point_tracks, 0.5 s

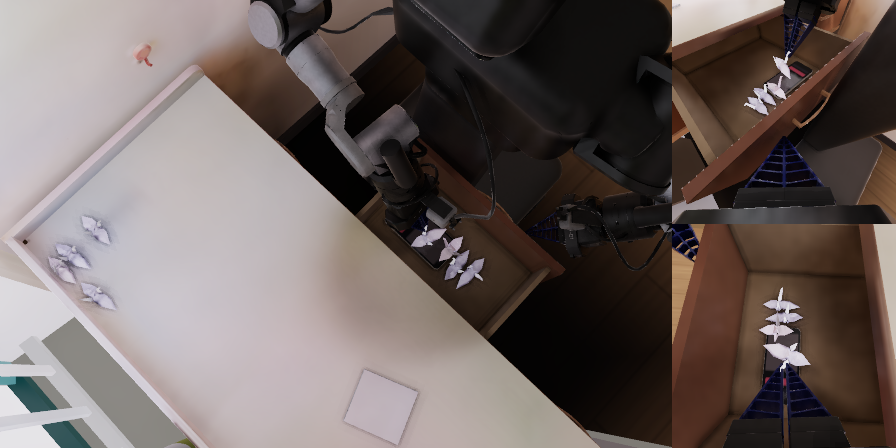R 177 7 1331, 43 53 74, -64 75 -17, 6. L 388 16 1328, -79 15 59, -2 -98 22, 0. Camera 1250, 0 -21 -98
0: (403.3, 193.9, 1.243)
1: (428.2, 222.5, 1.334)
2: (420.2, 232.3, 1.329)
10: (590.9, 223.3, 1.257)
11: (529.3, 227.2, 1.330)
12: (530.1, 237.0, 1.326)

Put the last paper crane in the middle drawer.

0: (408.0, 196.2, 1.265)
1: (432.0, 223.7, 1.356)
2: (424.7, 232.8, 1.352)
10: (590.8, 223.4, 1.257)
11: (529.2, 227.2, 1.330)
12: (530.0, 237.0, 1.326)
